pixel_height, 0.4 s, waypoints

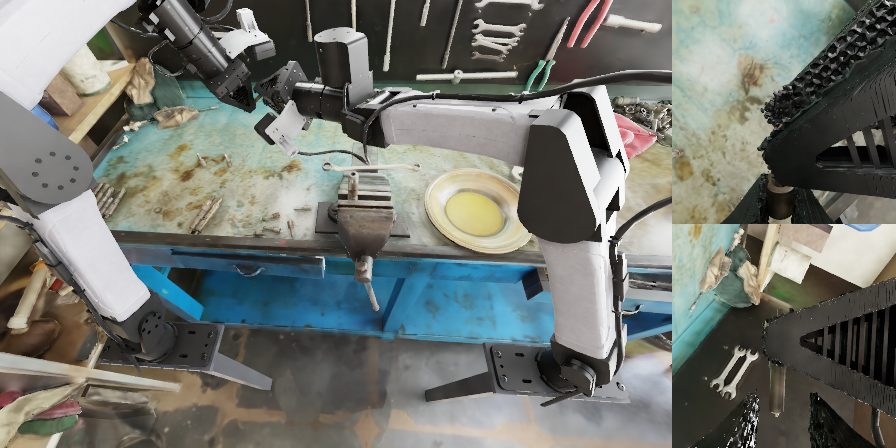R -143 292 498, -86 16 49, -31 -92 -25, 28. L -175 304 482, 30 93 23, 61 0 -79, 13. Camera 563, -2 83 56, 100 3 0

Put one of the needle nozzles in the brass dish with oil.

R264093272500500500501 L248103262501501500487
